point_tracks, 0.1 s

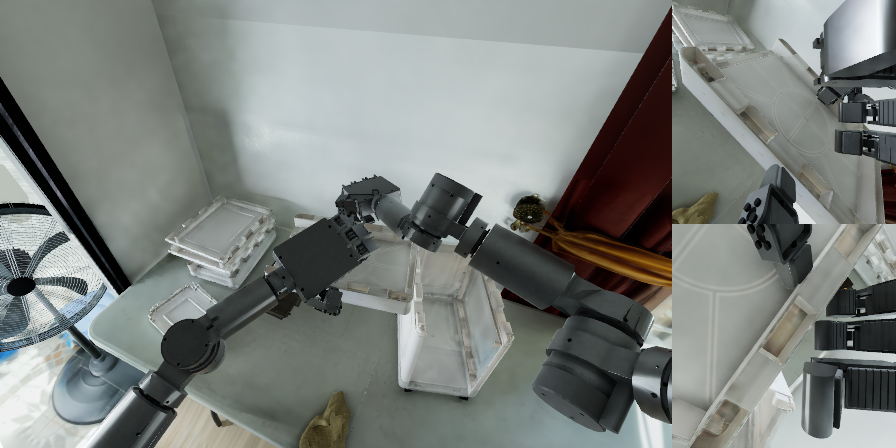R 53 11 780, -7 81 58, -23 55 -80, 21, tips -62 -73 131, -64 -104 128, -33 -103 110, -6 -90 64. L 9 92 615, 5 50 86, 46 -78 42, 59, tips -58 78 133, -67 141 126, -46 170 130, -11 105 32. Base. Head 0 41. Camera 931, 0 -76 -65
0: (363.4, 185.2, 0.710)
1: (359.0, 224.0, 0.796)
2: (356.1, 233.5, 0.764)
3: (-0.062, -0.073, 0.131)
4: (-0.064, -0.104, 0.128)
5: (-0.033, -0.103, 0.110)
6: (-0.006, -0.090, 0.064)
10: (337.9, 244.1, 0.511)
11: (350.0, 255.0, 0.632)
12: (331.4, 289.6, 0.598)
13: (-0.058, 0.078, 0.133)
14: (-0.067, 0.141, 0.126)
15: (-0.046, 0.170, 0.130)
16: (-0.011, 0.105, 0.032)
base: (0.000, 0.000, 0.000)
head: (0.000, 0.717)

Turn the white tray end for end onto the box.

0: (363.4, 185.2, 0.710)
1: (358.2, 226.3, 0.788)
2: (356.8, 231.0, 0.772)
3: (-0.061, -0.073, 0.131)
4: (-0.064, -0.105, 0.129)
10: (333.1, 244.3, 0.504)
11: (350.0, 254.5, 0.624)
12: (329.4, 291.1, 0.591)
13: (-0.059, 0.078, 0.133)
14: (-0.067, 0.140, 0.126)
